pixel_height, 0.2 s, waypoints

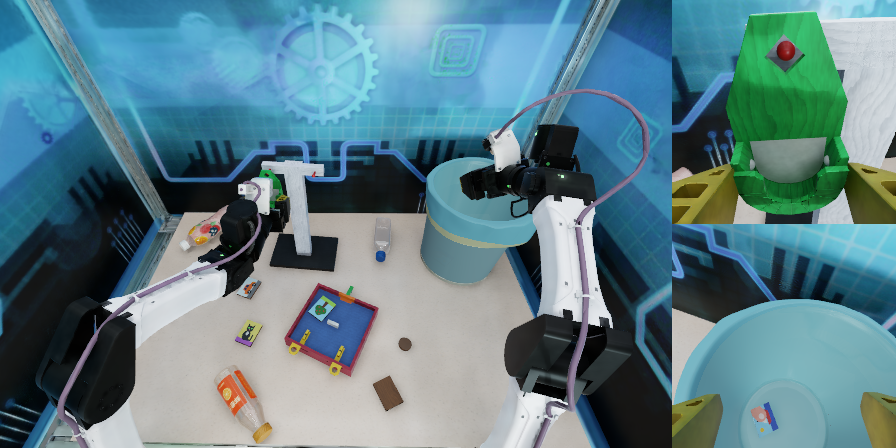R 326 450 582, -16 52 84, 94 -18 29, 73. L -170 522 591, 9 11 99, 100 1 -9, 56. Camera 807, -1 72 69, 100 1 0

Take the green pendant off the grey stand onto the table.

R484176363499499500501 L269201284500500499458
